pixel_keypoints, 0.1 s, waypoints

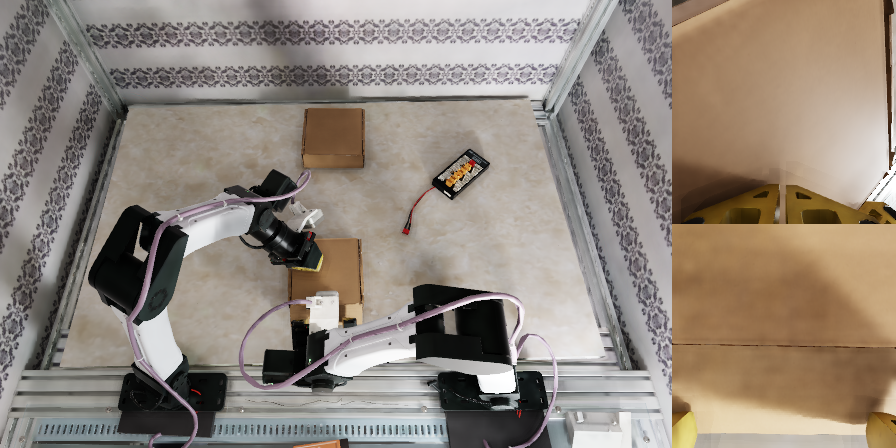R -22 201 963, -1 -26 97, 100 -3 0, 69. L -43 89 992, 62 55 56, 71 -8 -70, 0. Camera 966, -2 -50 -87

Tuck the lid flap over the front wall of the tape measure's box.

R490681520468639518514637517 L438526506479573507471573506
